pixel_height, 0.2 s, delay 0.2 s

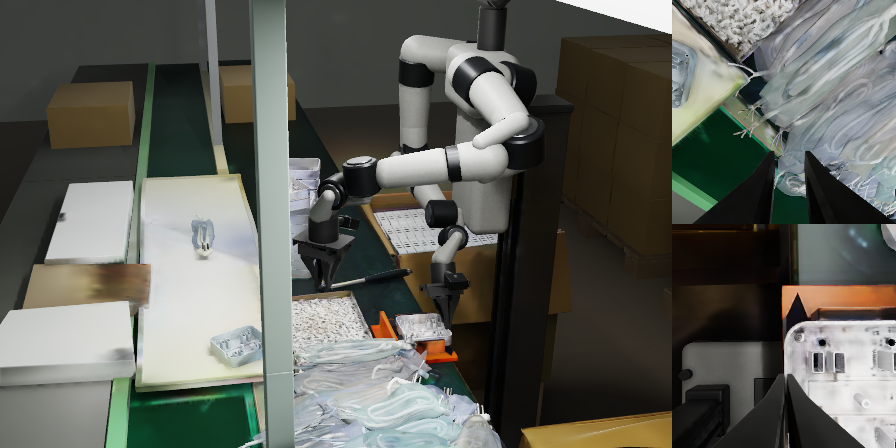R 245 895 1615, 7 88 -47, -99 -1 -17, 2. L -23 702 1433, 0 100 0, 88 0 -48, 19. Camera 944, 0 38 93, 100 0 0

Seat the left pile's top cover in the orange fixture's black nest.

R447327041499499499498 L324281242500500500501
